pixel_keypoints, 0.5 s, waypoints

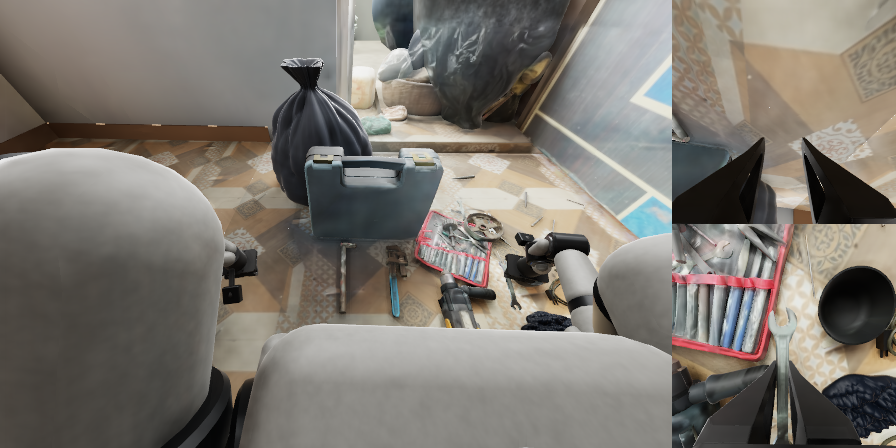R 556 164 728, 9 44 90, 96 20 -19, 13. L -263 148 689, 6 51 86, -99 13 -1, 40. Base. Camera 733, 0 -69 -73

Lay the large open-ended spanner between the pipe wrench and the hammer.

R697560499669575497675578500 L396550500403574500425571500 B509498507
